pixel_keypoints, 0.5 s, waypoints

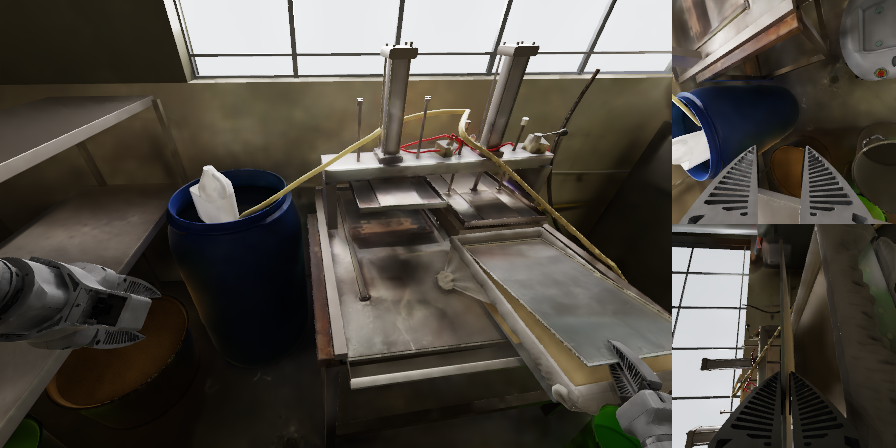R 592 266 576, 29 -51 81, -1 84 54, 9. L -333 157 468, -7 39 92, -13 91 -40, 59. Base. Camera 712, 0 -81 -59

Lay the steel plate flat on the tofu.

R813762495779665503763703524 L256624499298675497318599501 B500500500
